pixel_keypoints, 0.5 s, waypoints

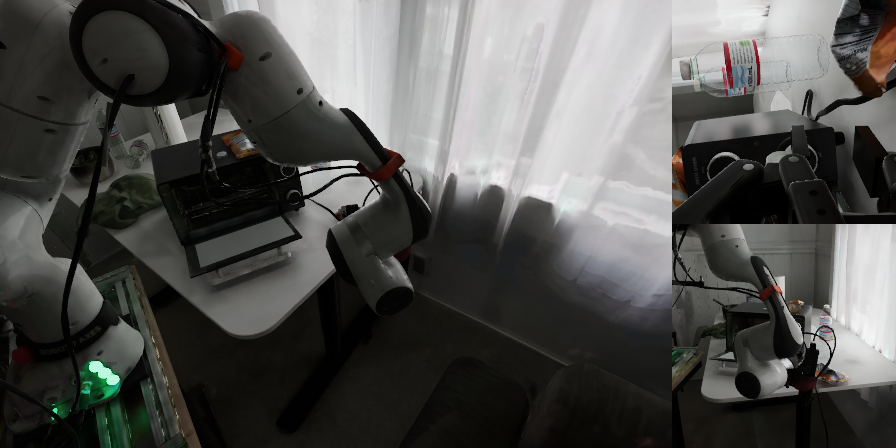R 21 -15 877, -22 -42 88, 5 90 44, 31. Camera 647, -6 -77 -63

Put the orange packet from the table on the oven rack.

R491523490502485503501510494
